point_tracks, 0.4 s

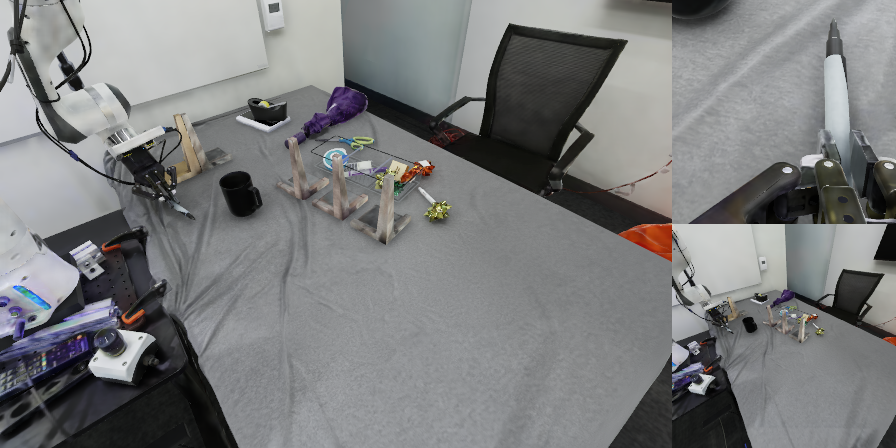R -458 -62 959, 59 79 13, -64 56 -53, 14. Camera 611, -6 -73 -68
0: (143.9, 167.0, 0.943)
1: (177.8, 198.8, 0.968)
2: (167.1, 205.2, 0.950)

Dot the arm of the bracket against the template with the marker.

0: (147.4, 168.0, 0.955)
1: (178.3, 201.1, 0.977)
2: (172.0, 204.8, 0.966)
